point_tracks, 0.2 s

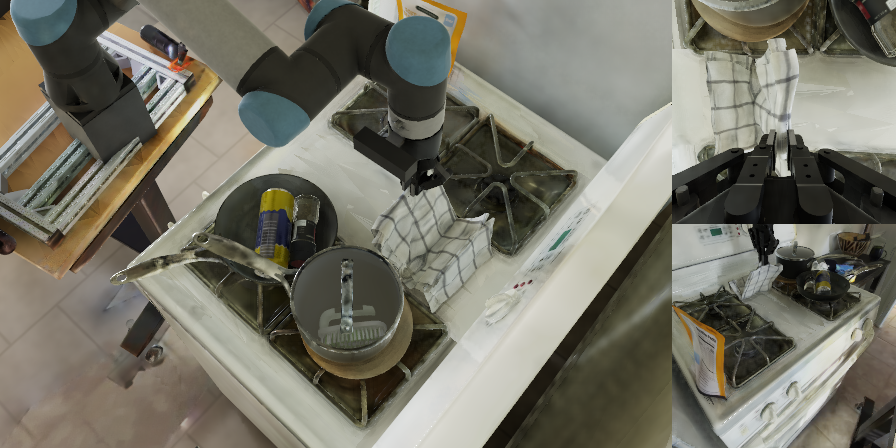R 119 -64 976, 7 51 86, -74 -55 39, 9. Camera 1009, 0 -45 -89
0: (414.7, 134.9, 0.872)
1: (419.4, 188.1, 0.970)
2: (404.8, 178.3, 0.981)

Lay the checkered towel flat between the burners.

0: (381.1, 134.6, 0.942)
1: (383.4, 180.7, 1.044)
2: (374.3, 174.1, 1.051)
